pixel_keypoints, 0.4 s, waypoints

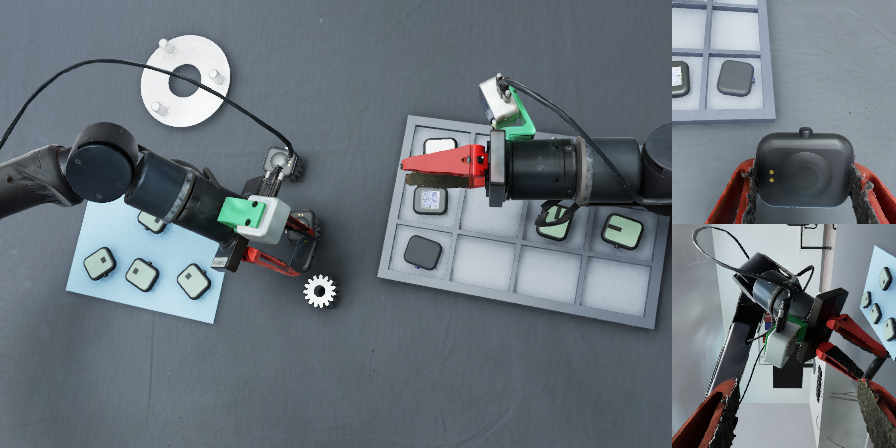R 83 -47 646, -98 -1 22, 21 14 97, 54. L -45 31 758, 81 41 43, -33 91 -24, 43. Camera 852, -21 -15 -97

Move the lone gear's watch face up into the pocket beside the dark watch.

R634433538508425541521446531 L340447546439508466449444461
